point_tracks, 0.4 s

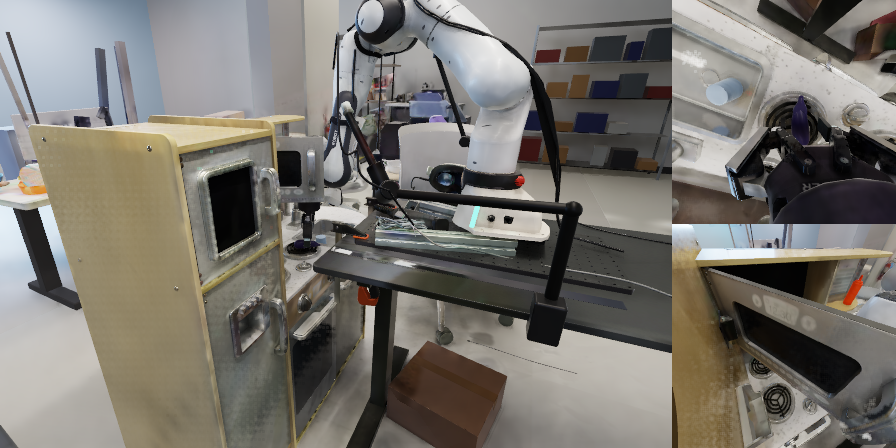R -93 58 1197, -4 94 35, 0 35 -94, 56. Camera 523, -1 -93 -36
0: (308.7, 207.1, 1.155)
1: (309.0, 236.9, 1.233)
2: (307.4, 245.8, 1.161)

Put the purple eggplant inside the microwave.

0: (308.1, 209.8, 1.160)
1: (308.2, 239.1, 1.239)
2: (306.9, 248.3, 1.167)
